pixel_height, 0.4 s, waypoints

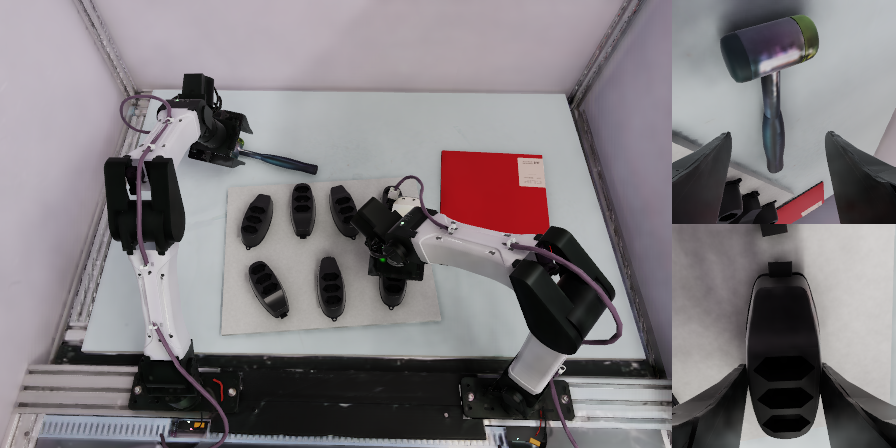R 118 904 397, 8 93 37, 99 -3 -14, 53. L -220 881 700, 14 89 43, 24 -45 86, 68. Camera 945, 0 87 49, 100 0 0

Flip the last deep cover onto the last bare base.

R395265066502500502535 L244145064502500499465
